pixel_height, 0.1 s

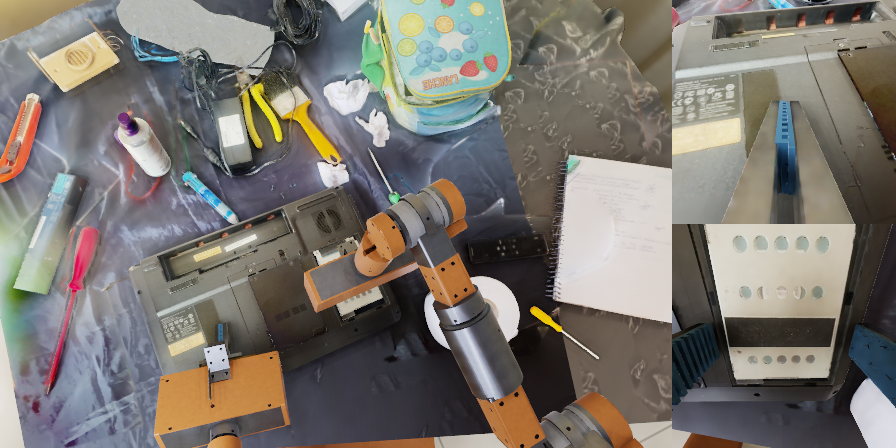R 85 746 120, 1 100 -1, 91 0 40, 88. L -116 745 43, -16 64 75, 98 0 21, 0. Camera 800, 7 96 28, 100 -7 0

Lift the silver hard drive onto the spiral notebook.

R355286051500500500501 L222336053499500500500
